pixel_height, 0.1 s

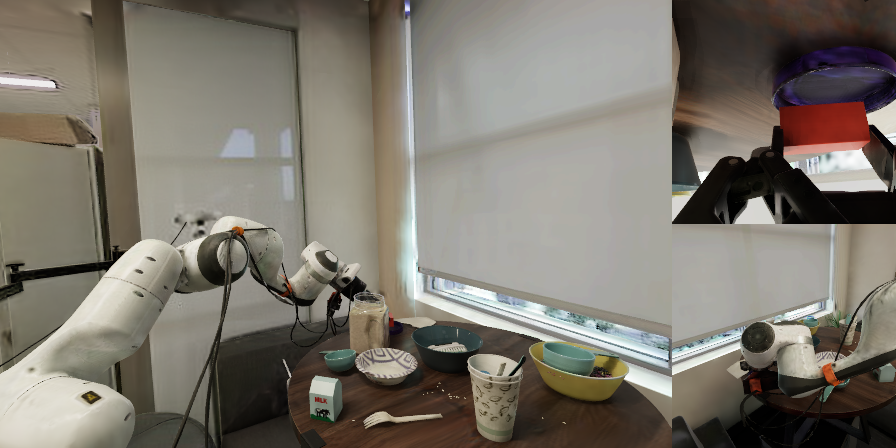R 153 366 1066, 74 67 -6, 9 -1 100, 60. Camera 416, 0 5 100, 100 4 0

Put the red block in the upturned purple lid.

R385312061501499496460
